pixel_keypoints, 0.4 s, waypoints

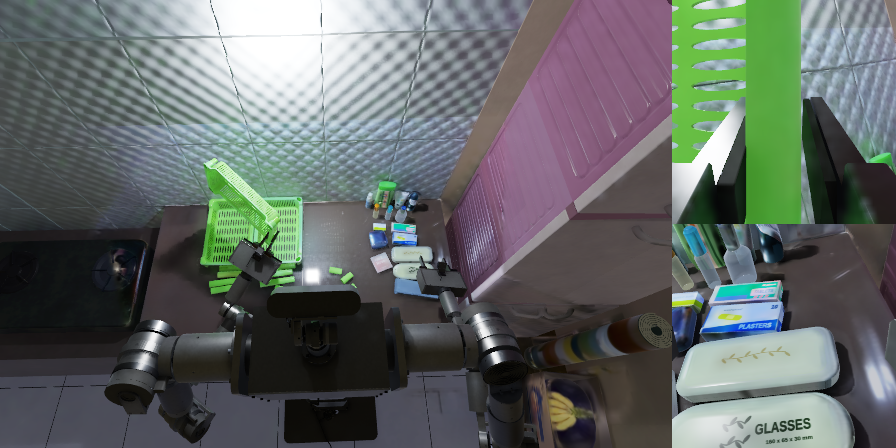R 357 135 1375, -5 -58 81, 98 11 14, 80. L -205 28 1227, 54 -84 -2, 84 54 1, 15. Camera 1419, 0 -46 -89

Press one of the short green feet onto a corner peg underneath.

R583592508560558506579574524 L419558500441515500436510500
